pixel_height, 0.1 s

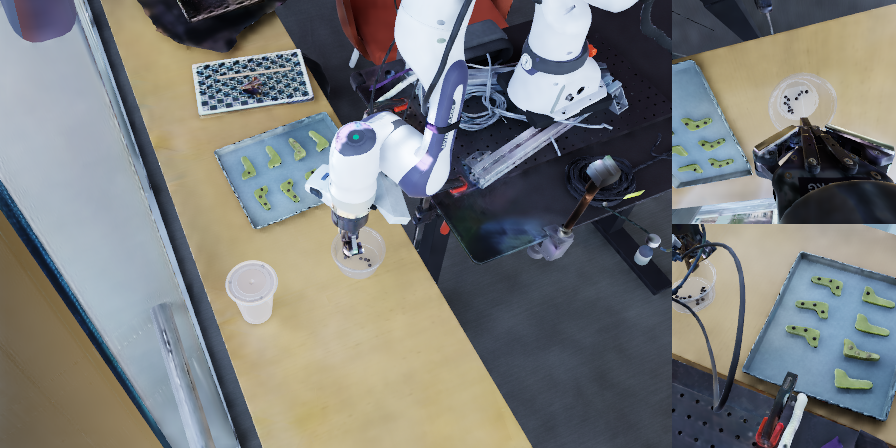R 25 1177 769, -2 100 -1, 22 -1 -98, 0. Camera 1241, 0 82 58, 100 0 0

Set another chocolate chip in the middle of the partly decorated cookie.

R351242073502499497501
